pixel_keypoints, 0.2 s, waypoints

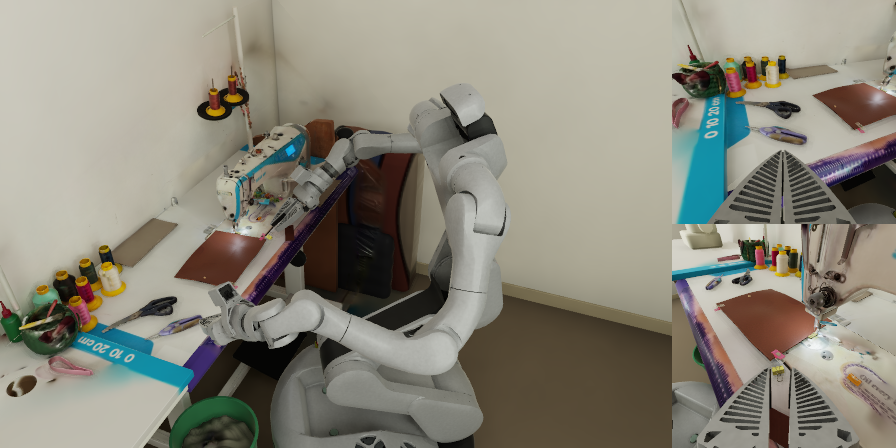R -197 4 1796, -69 73 -1, -51 -48 71, 25. L -329 247 1342, -62 15 77, 67 -42 61, 0. Base. Camera 1057, 0 -83 -56

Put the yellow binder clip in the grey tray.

R466463500445508498438496502 L391647500 B500500500
